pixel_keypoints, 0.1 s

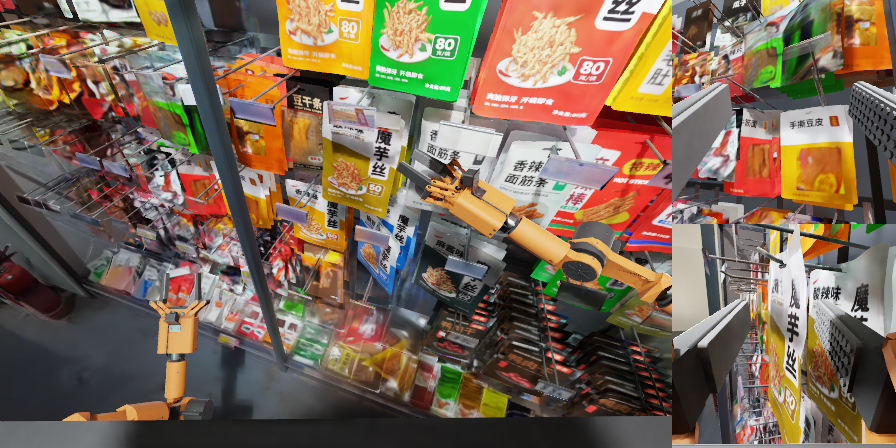R 141 -117 602, -77 -58 28, 62 -56 54, 45. L -392 126 815, -1 -99 15, 100 -1 1, 72. Base. Camera 763, 0 -70 -71

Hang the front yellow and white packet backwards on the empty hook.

R629457504566416506581395501 L345646500366573500329574500 B500500500
